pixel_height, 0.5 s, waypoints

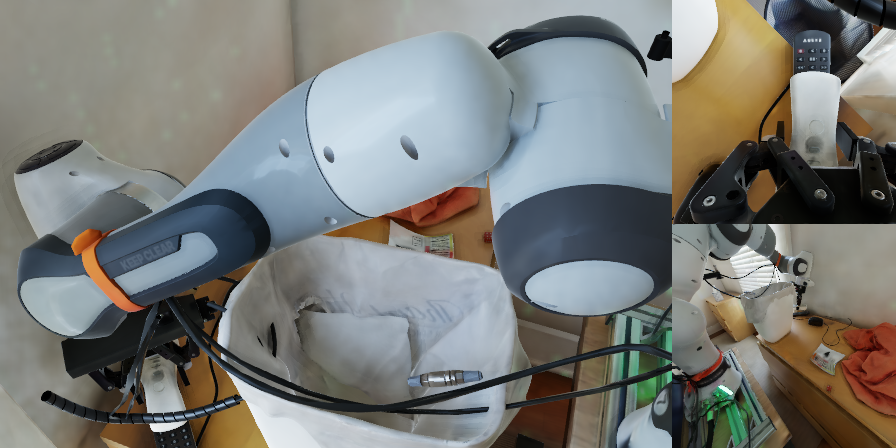R -230 665 355, 15 97 -20, -91 6 -40, 58. Camera 744, 0 71 70, 100 0 0

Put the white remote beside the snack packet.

R209300156495457505460
